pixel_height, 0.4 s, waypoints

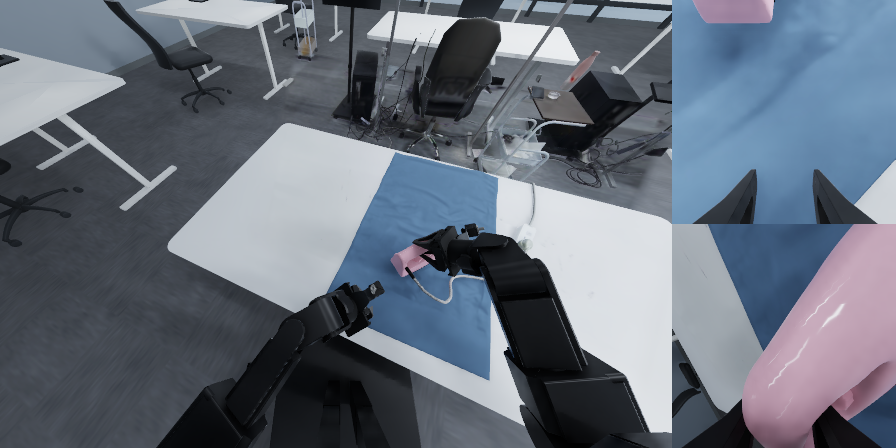R 220 470 203, -50 75 44, 45 65 -61, 33. L 72 537 77, 59 76 28, 45 -2 -89, 34. Base. Camera 590, -1 86 51, 100 1 0

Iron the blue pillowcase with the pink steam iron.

R439250126506498487467 L357296067500500499526 B500500500
